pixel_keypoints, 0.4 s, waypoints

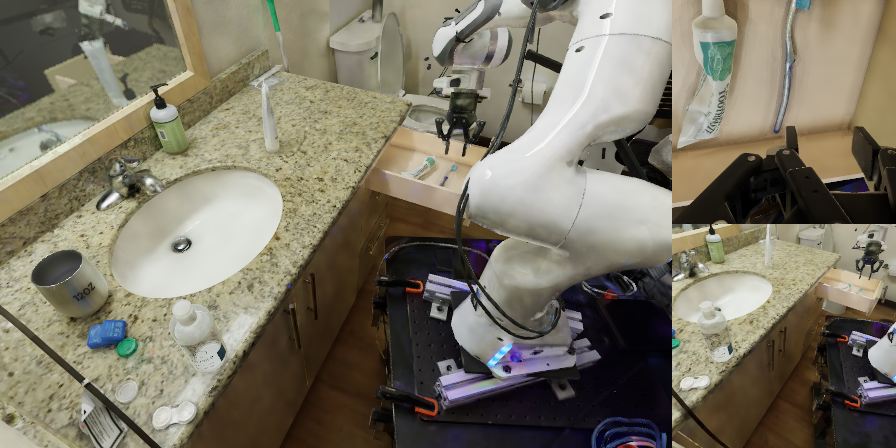R 347 -210 1073, -5 94 35, 88 20 -42, 45. Camera 608, 0 -68 -73

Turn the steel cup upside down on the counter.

R629340398603407408637415395
